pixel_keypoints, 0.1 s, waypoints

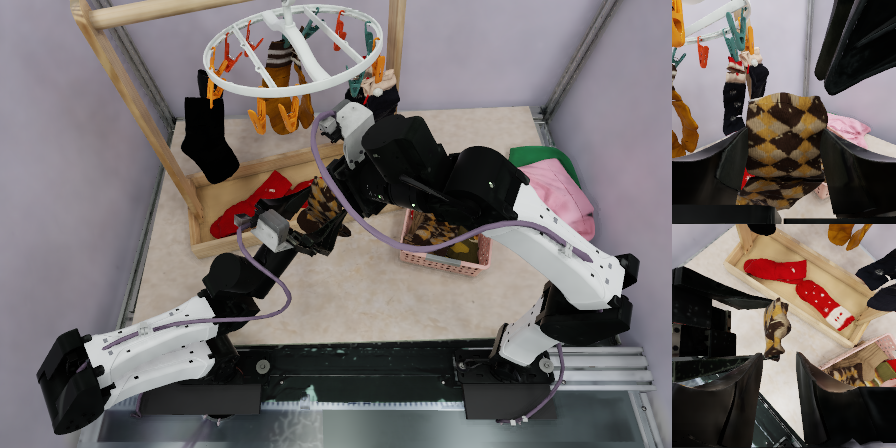R 19 -56 662, -59 -21 78, 67 -67 32, 36. L -21 -38 724, 59 -80 -3, 75 57 -34, 72. Camera 955, -4 -48 -88

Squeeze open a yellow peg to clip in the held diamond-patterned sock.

R552463533491460528512430525 L449549501506488502472449498
